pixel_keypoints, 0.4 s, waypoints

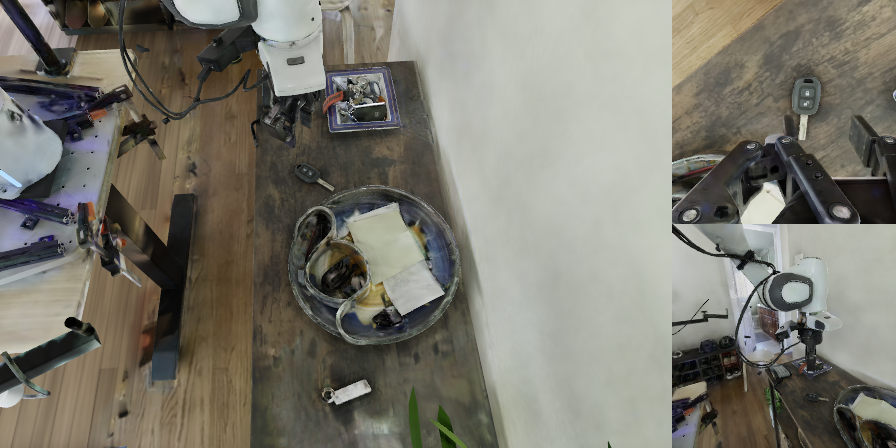R -64 -156 720, -1 45 89, 53 -75 39, 44. Camera 700, 0 -45 -89

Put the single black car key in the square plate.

R469363653463443634481406630
